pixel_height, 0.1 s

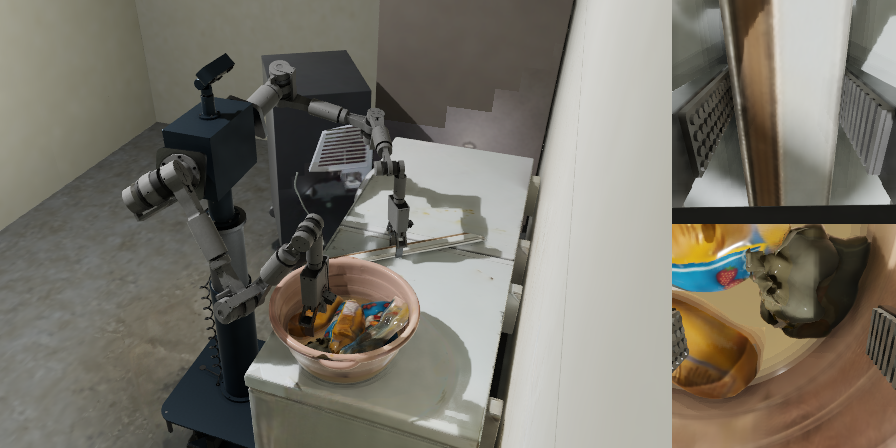R -52 1113 1162, 0 100 2, -33 2 -94, 81. L 208 1253 1676, 1 100 0, 27 -1 -96, 49. Camera 1269, 0 56 83, 100 0 0

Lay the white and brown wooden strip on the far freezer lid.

R316323156500500500500 L396246030500501500458
